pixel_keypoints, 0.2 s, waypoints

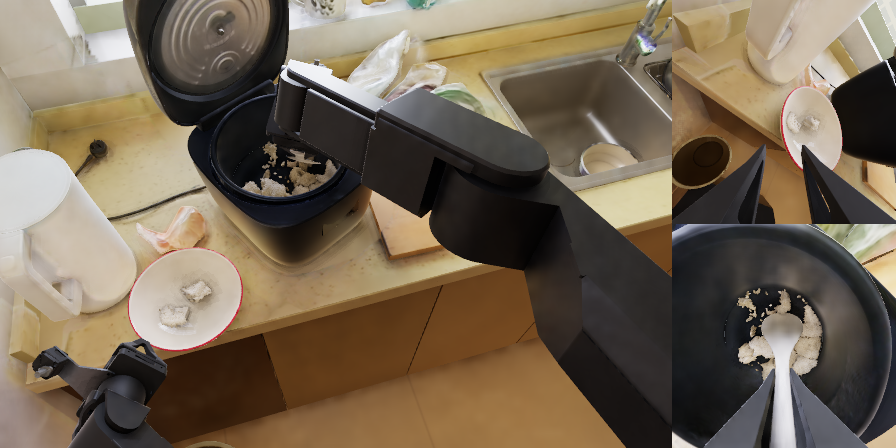R -58 -121 803, -12 37 92, 97 23 3, 16. L -285 188 682, -21 -28 94, 60 -80 -10, 40. Camera 773, 0 -56 -83

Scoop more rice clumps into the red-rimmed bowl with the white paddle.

R469332504459393503471398503 L282778500313671500288724500
